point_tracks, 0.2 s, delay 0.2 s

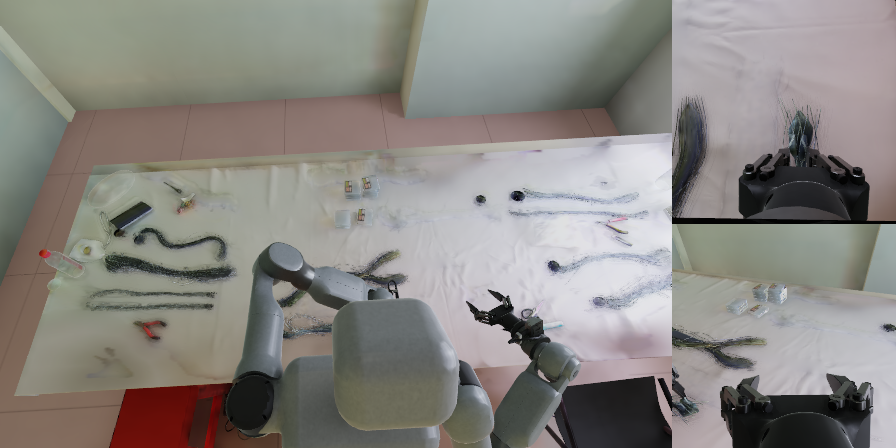R 478 244 1194, -36 -38 85, 90 -39 20, 89. L 219 368 1336, 33 40 86, 6 90 -44, 23. Camera 1393, -2 -48 -88
0: (505.4, 318.3, 1.091)
1: (464.7, 303.7, 1.183)
2: (491.3, 289.6, 1.204)
10: (387.7, 316.3, 1.233)
11: (394.9, 327.8, 1.326)
12: (393.4, 316.2, 1.345)

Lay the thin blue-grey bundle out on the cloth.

10: (390.0, 316.1, 1.237)
11: (396.6, 324.5, 1.336)
12: (395.9, 319.1, 1.345)
